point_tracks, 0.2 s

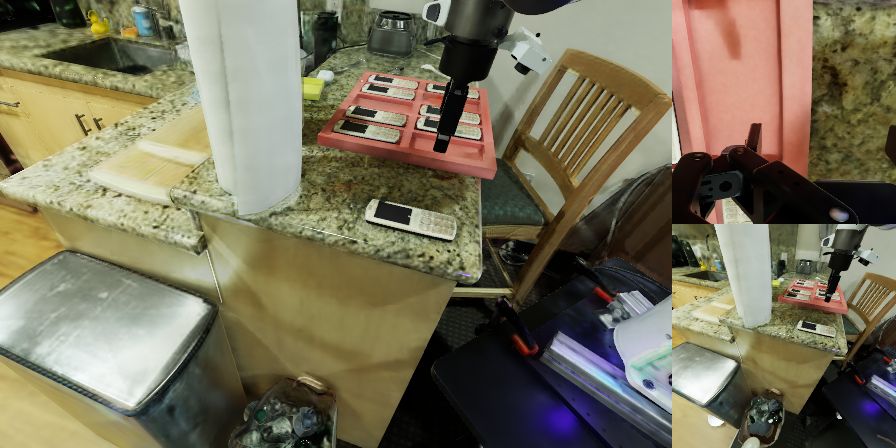R 187 -148 593, -8 74 67, -32 62 -72, 88. Camera 335, 6 -75 -66
0: (464.3, 70.2, 0.512)
1: (443.8, 128.3, 0.632)
2: (438.2, 154.9, 0.554)

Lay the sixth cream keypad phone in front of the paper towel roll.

0: (468.3, 56.5, 0.573)
1: (450.1, 111.9, 0.691)
2: (447.8, 134.4, 0.614)
